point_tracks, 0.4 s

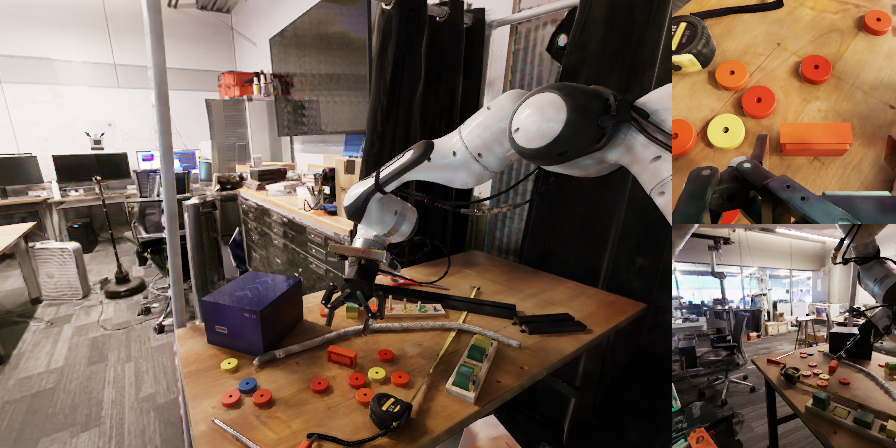R 21 241 749, -30 85 -44, -90 -9 43, 81. Camera 487, -3 -97 -25
0: (359.6, 282.0, 0.802)
1: (366.6, 336.7, 0.727)
2: (325.5, 326.4, 0.771)

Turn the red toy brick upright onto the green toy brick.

0: (359.5, 283.4, 0.803)
1: (367.2, 338.1, 0.729)
2: (326.0, 328.3, 0.771)
